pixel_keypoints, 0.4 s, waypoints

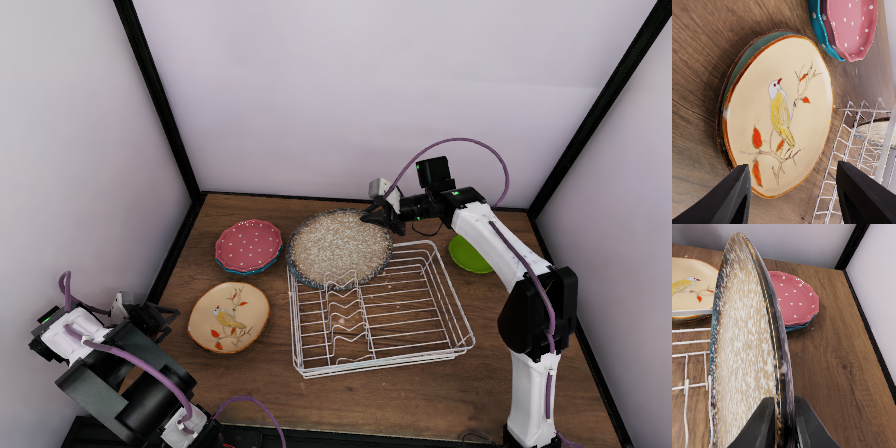R 71 -18 841, -87 15 47, 12 -86 50, 9. L -366 216 778, 42 -2 91, 51 -82 -26, 44. Camera 859, 2 -67 -74

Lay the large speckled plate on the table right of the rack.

R584491462532502469533490460 L282672500342627499329664501
